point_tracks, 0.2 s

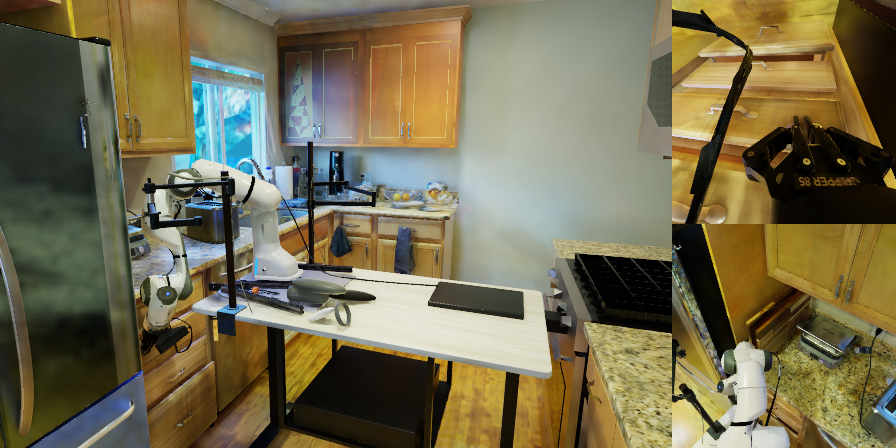R -736 492 1696, -45 72 52, -45 33 -83, 10. Camera 578, 0 -98 -20
0: (153.1, 332.6, 1.633)
1: (149.2, 348.8, 1.709)
2: (143.0, 353.2, 1.684)

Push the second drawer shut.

0: (151.2, 333.6, 1.634)
1: (147.0, 349.5, 1.710)
2: (140.6, 354.0, 1.684)
